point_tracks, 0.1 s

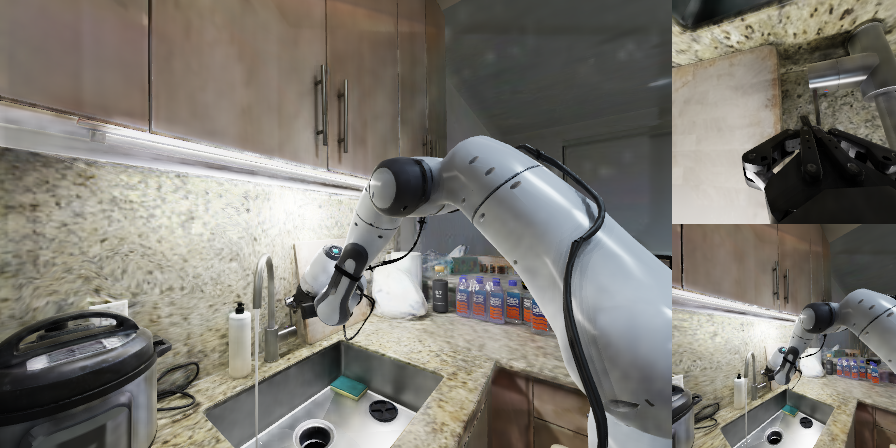R -146 307 940, -42 67 61, -83 -1 -56, 0. Camera 427, -1 -100 1
0: (307.1, 292.6, 0.867)
1: (297.7, 309.1, 0.946)
2: (292.6, 310.1, 0.934)

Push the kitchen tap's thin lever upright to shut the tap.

0: (314.5, 283.1, 0.823)
1: (309.6, 301.0, 0.912)
2: (293.8, 304.0, 0.878)
